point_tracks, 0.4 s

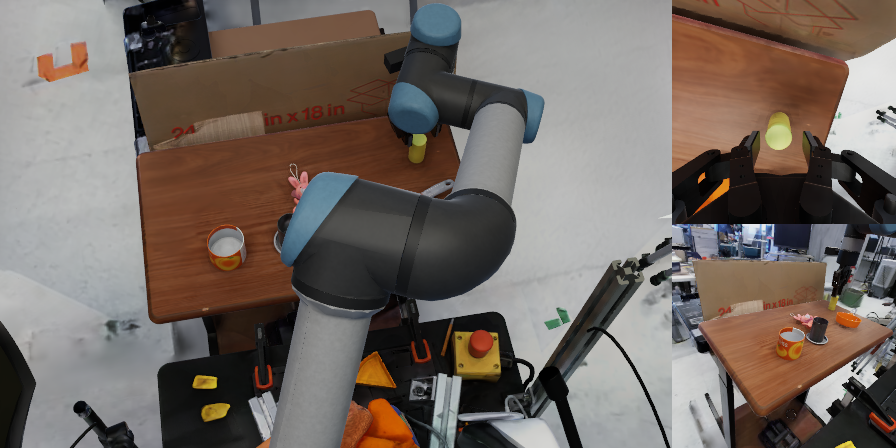R 154 -165 1557, 0 48 88, 92 -35 19, 44. Camera 1364, 0 -48 -88
0: (427.2, 92.3, 1.452)
1: (405.3, 138.8, 1.551)
2: (437.2, 127.0, 1.563)

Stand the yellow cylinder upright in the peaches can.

0: (426.0, 95.0, 1.457)
1: (404.2, 141.3, 1.556)
2: (436.1, 129.5, 1.568)
